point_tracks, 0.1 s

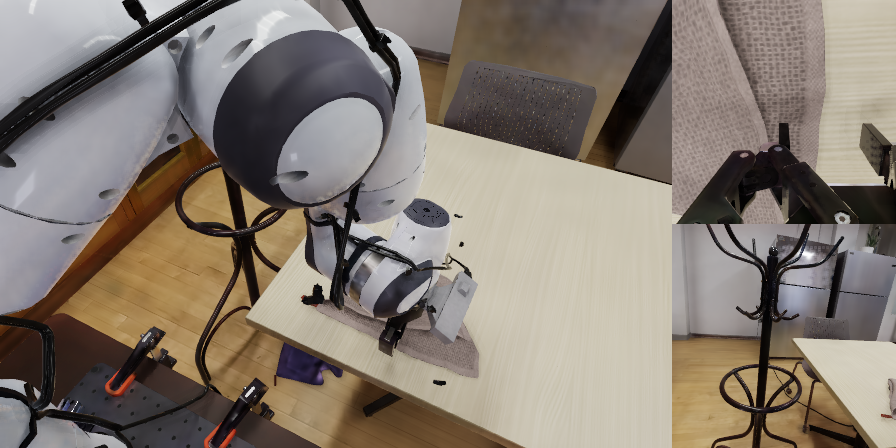R 115 225 857, -3 71 71, -47 61 -63, 58. Camera 799, 0 -71 -71
0: (403.5, 303.1, 0.772)
1: (402.2, 323.6, 0.882)
2: (386.9, 354.3, 0.832)

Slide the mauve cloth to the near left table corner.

0: (404.0, 310.1, 0.790)
1: (400.2, 337.0, 0.886)
2: (392.6, 351.8, 0.862)
